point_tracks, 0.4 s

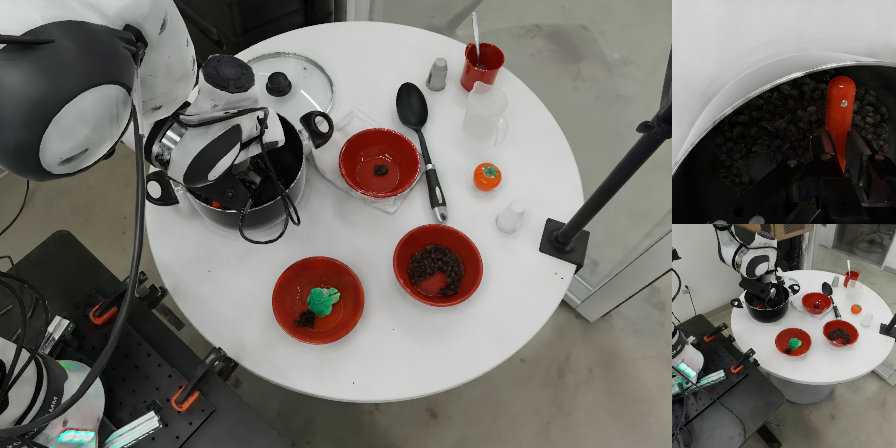R -206 -72 1008, -19 38 90, -90 -44 0, 15. Camera 950, 0 -46 -89
0: (227.7, 154.4, 0.899)
1: (235.6, 190.1, 1.008)
2: (219.0, 182.0, 1.008)

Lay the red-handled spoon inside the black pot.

0: (234.7, 162.2, 0.940)
1: (238.4, 194.4, 1.048)
2: (229.0, 190.2, 1.048)
